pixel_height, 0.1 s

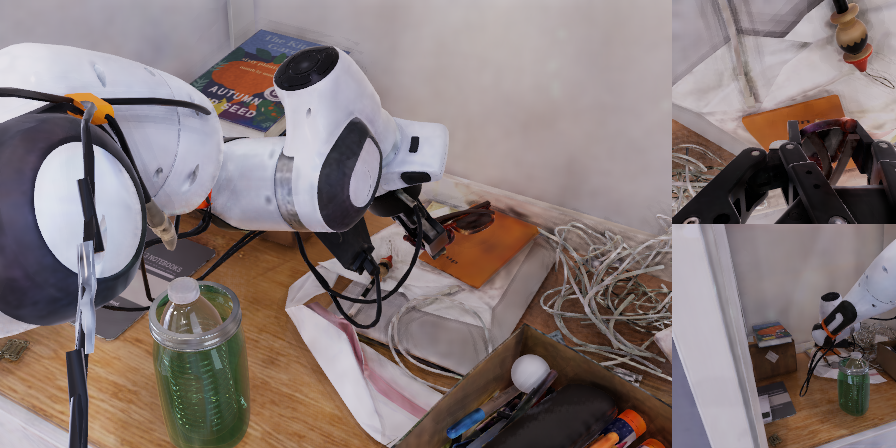R 116 593 829, 42 85 33, -51 -8 86, 39. Camera 666, 0 57 83, 100 0 0

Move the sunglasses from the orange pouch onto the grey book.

R411234093500496502462
